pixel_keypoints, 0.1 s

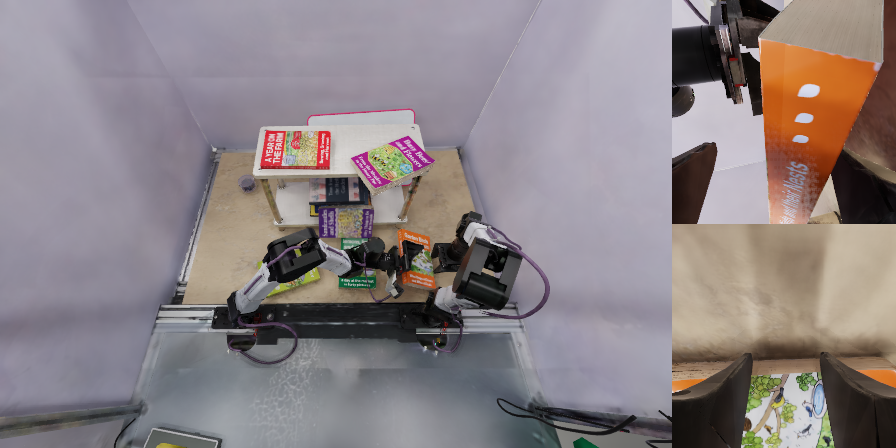R 359 144 982, 0 52 85, 0 85 -52, 51. L 267 105 936, 97 13 18, -22 50 83, 85. Camera 952, -1 -49 -87

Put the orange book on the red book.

R612537503601546500604570507 L547534475575548471588530478
